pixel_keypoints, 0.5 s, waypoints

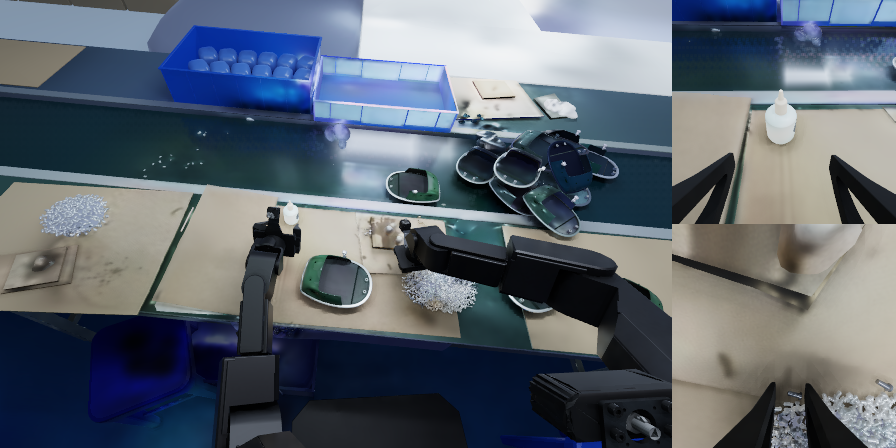R 203 127 852, -6 54 84, 98 -13 15, 21. L -144 5 815, 10 -51 86, 99 12 -4, 74. Camera 775, 5 -57 -82

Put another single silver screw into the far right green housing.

R583537501567567502574566499 L435541500465506500430500501
